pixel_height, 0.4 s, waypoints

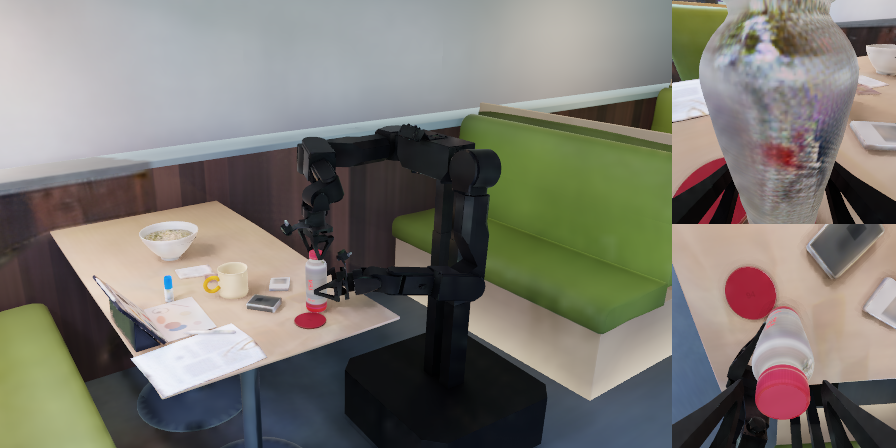R -61 693 1655, -1 100 0, -47 0 88, 62. L -56 805 1656, -99 12 -8, -8 0 100, 62. Base. Camera 879, 0 34 94, 100 0 0

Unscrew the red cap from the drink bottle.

R315252186500500501499 L317287074500500499486
